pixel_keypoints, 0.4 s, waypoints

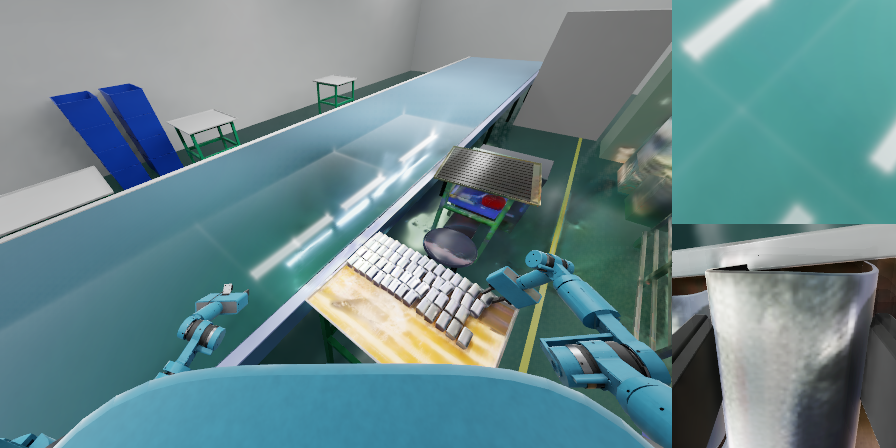R 631 295 935, -18 54 82, 64 70 -32, 38. L -393 276 909, 1 -1 100, 100 -3 -1, 72. Base. Camera 905, -3 -73 -68

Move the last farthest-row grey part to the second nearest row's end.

R678591492649599491659612495 L387619500413603500391604500 B500500500
